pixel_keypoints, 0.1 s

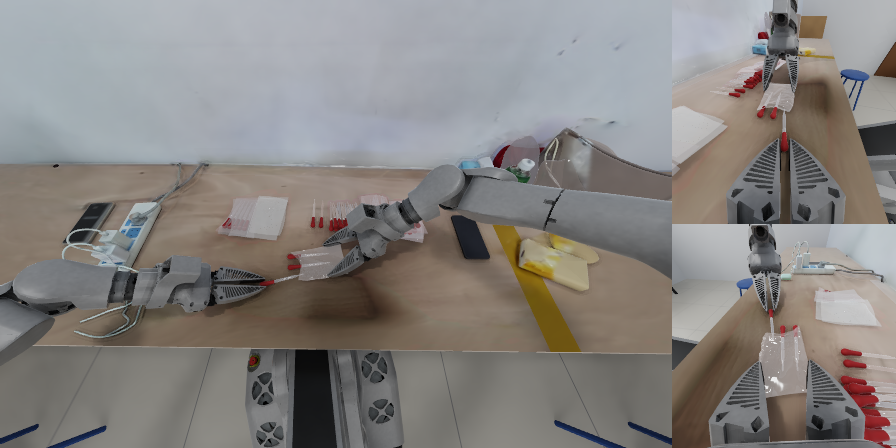R -16 95 592, -70 49 52, -16 -82 55, 80. L -199 156 558, 76 16 63, 27 80 -54, 15. Base. Camera 566, -2 -55 -83

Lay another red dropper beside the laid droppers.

R527522500497575504492530497 L371591500424597504423582496 B500500500
